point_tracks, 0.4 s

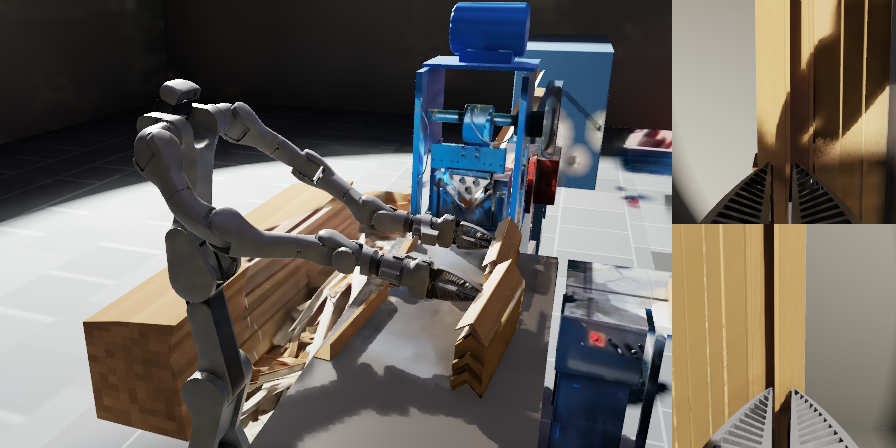R 335 165 1559, 89 24 -39, 8 -92 -38, 13. L 471 54 1993, 93 21 -31, -9 92 38, 15. Base. Camera 840, 0 -94 -34
0: (428.4, 279.1, 1.606)
1: (474.7, 298.9, 1.566)
2: (477.0, 286.6, 1.553)
10: (451.4, 233.1, 2.030)
11: (489.0, 246.8, 2.000)
12: (491.0, 236.2, 1.986)
base: (0.000, 0.000, 0.000)

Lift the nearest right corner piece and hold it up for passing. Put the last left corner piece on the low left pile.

0: (424.1, 278.6, 1.610)
1: (469.6, 300.0, 1.573)
2: (472.3, 287.8, 1.559)
10: (447.9, 233.4, 2.034)
11: (484.8, 248.5, 2.006)
12: (487.3, 237.4, 1.991)
